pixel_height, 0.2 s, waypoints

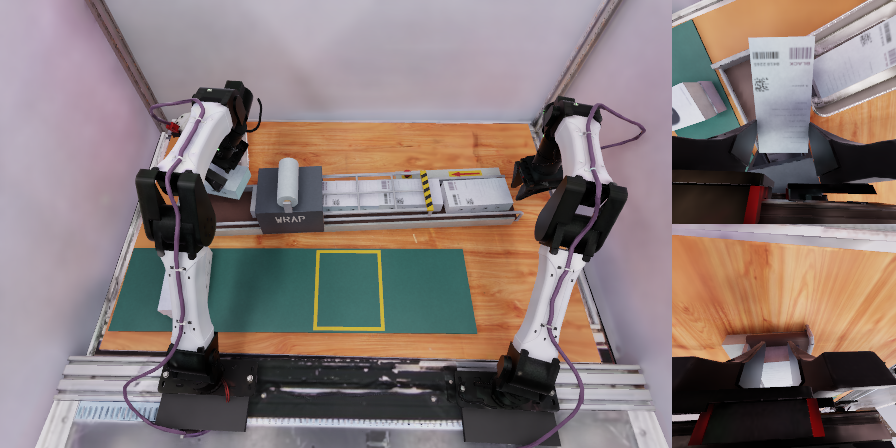R 456 798 562, 15 99 -1, 3 -2 -100, 36. L -289 734 575, -52 84 13, 29 4 95, 79. Camera 855, -2 86 51, 100 2 0

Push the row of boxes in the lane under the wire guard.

R520190057500500500499 L219160132505533500488
